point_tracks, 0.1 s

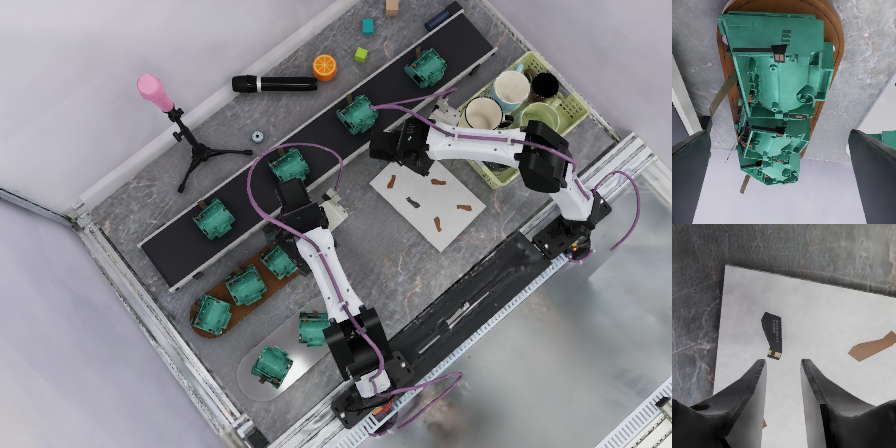R 196 -155 1403, 28 -21 94, 82 56 -12, 22. L -108 63 1300, -15 19 97, 68 73 -4, 84. Camera 1402, 0 -19 -98
0: (410.4, 164.9, 1.290)
1: (411.0, 154.0, 1.405)
2: (426.0, 163.6, 1.400)
10: (291.0, 243.7, 1.184)
11: (302.8, 269.9, 1.298)
12: (270.6, 235.1, 1.302)

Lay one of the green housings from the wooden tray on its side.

0: (410.4, 165.4, 1.292)
1: (410.8, 154.3, 1.407)
2: (425.7, 163.8, 1.402)
10: (291.0, 244.6, 1.184)
11: (302.0, 272.4, 1.297)
12: (270.5, 237.0, 1.303)
